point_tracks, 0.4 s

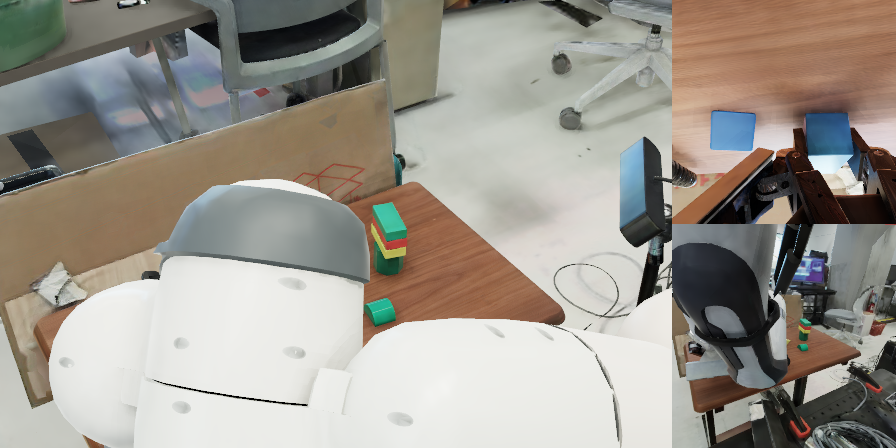R -234 165 1108, -25 14 96, -94 21 -27, 29. Camera 839, 0 -78 -62
0: (144.3, 362.5, 0.993)
1: (159.9, 357.4, 1.115)
2: (118.8, 367.9, 1.102)

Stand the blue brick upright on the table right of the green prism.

0: (148.7, 334.3, 0.976)
1: (152.7, 336.7, 1.094)
2: (135.7, 340.8, 1.089)
